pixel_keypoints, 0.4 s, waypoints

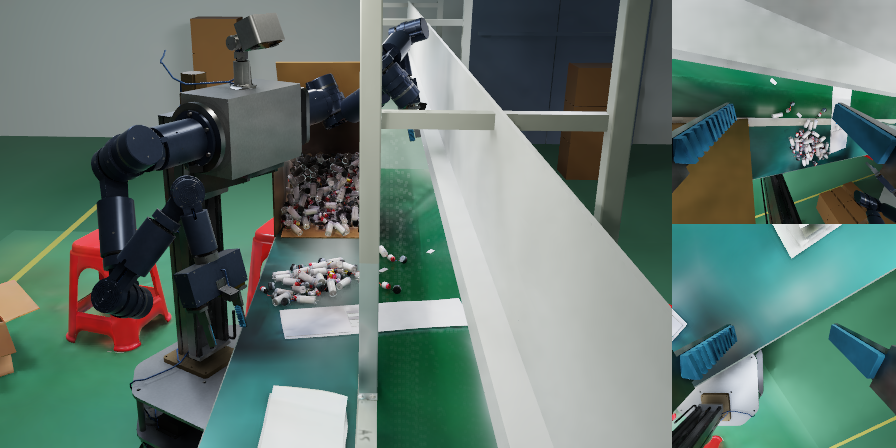R -233 229 1521, 23 95 19, -55 29 -78, 91. L 240 -272 2173, 19 98 2, 6 1 -100, 92. Camera 842, 0 -94 -34

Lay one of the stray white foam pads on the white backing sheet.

R377581499409643498374675498 L569321499572375496572383492
